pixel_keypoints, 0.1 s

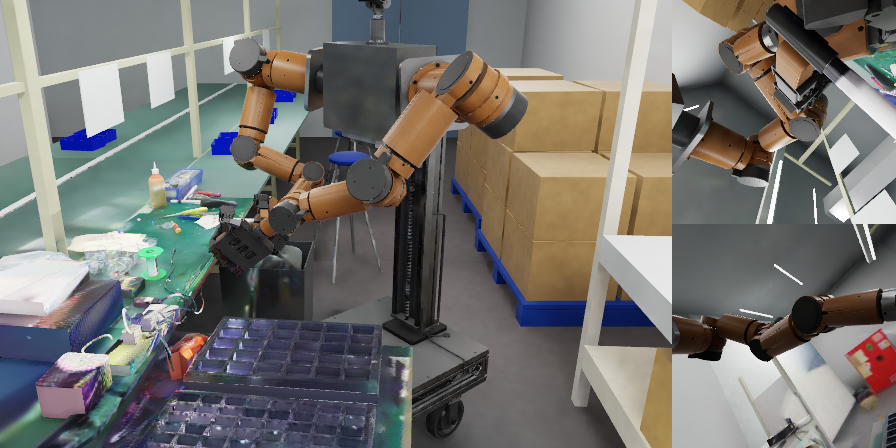R -215 2 1811, 21 -12 -97, 2 -99 13, 8, tips -98 -83 140, -88 -102 140, -51 -98 131, -38 -91 42, -19 -109 34. L -333 -4 1800, -18 -64 75, -21 77 61, 10, tips -99 82 141, -86 100 141, -54 104 133, -37 91 42, -18 109 35. Base. Camera 766, 0 -94 -34

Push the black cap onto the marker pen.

R425508500428506500429496500t500500500i500500500m500500500r500500500l500500500 L392538500390502498391494501t499500499i499501500m500500500r500500500l500500500 B500500500
